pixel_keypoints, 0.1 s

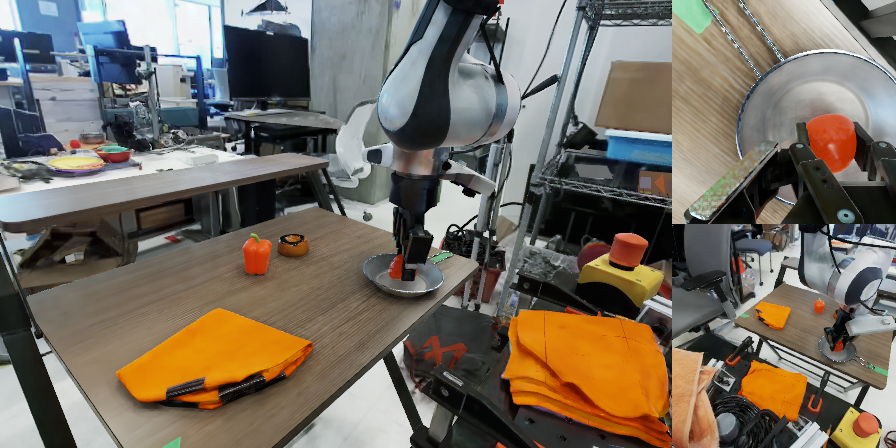R 117 75 642, -4 94 35, 6 35 -93, 37. Camera 331, 5 -93 -37

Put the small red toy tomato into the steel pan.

R576473509566568483569576537
